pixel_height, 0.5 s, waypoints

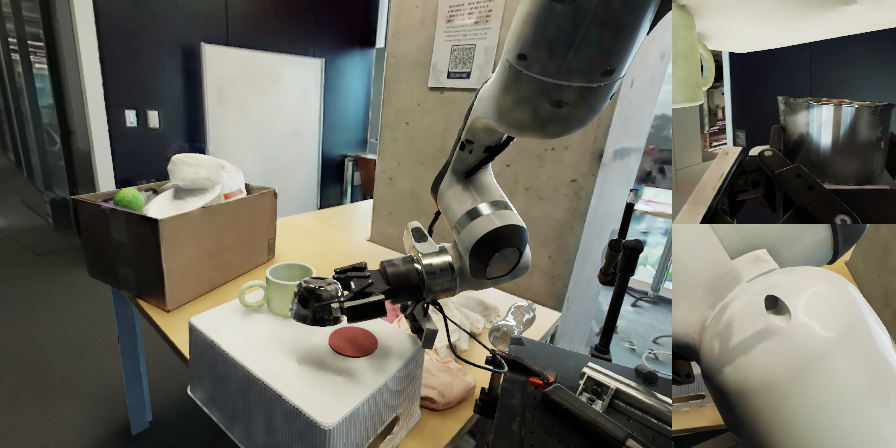R -16 301 539, -96 24 -12, 12 -1 -99, 70. Camera 557, 2 30 95, 100 -5 0

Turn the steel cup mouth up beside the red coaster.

R319294263500500502461
